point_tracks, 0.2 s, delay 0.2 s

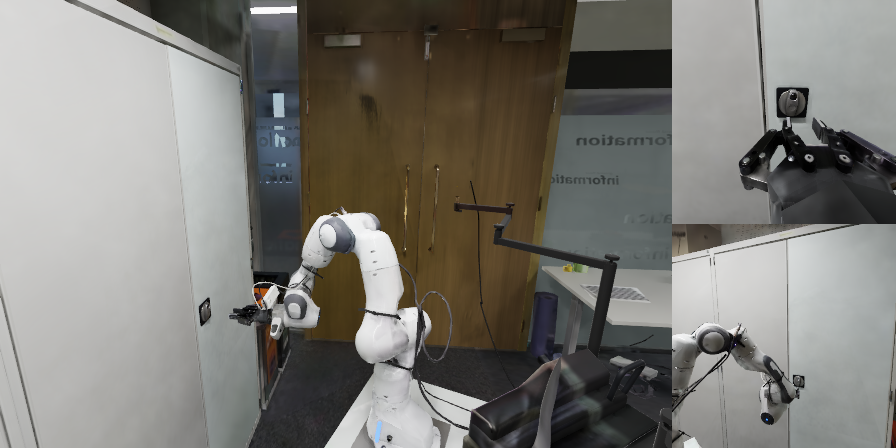R -404 353 1401, -99 -1 11, 11 -25 96, 42. Camera 915, 0 -97 -24
0: (263.2, 314.6, 1.388)
1: (230.5, 317.4, 1.372)
2: (236.6, 309.7, 1.431)

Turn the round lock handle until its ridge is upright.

0: (267.4, 314.1, 1.379)
1: (234.5, 316.7, 1.361)
2: (240.3, 309.0, 1.420)
